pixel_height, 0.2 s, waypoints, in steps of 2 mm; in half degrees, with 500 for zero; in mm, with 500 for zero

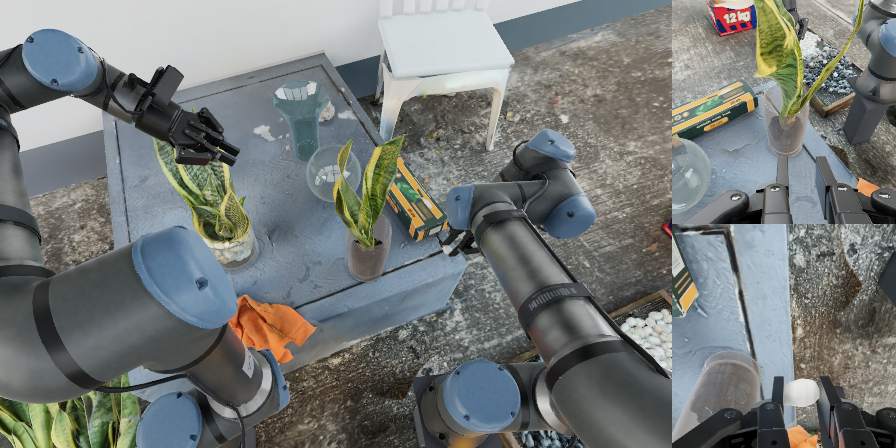R 245 775 448, -40 90 -14, 32 0 -95, 26. L -221 543 528, 79 60 -13, -15 -2 -99, 20. Camera 1251, -2 83 56, 100 3 0

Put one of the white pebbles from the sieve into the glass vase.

R431226264498501506474 L231155354500500500501
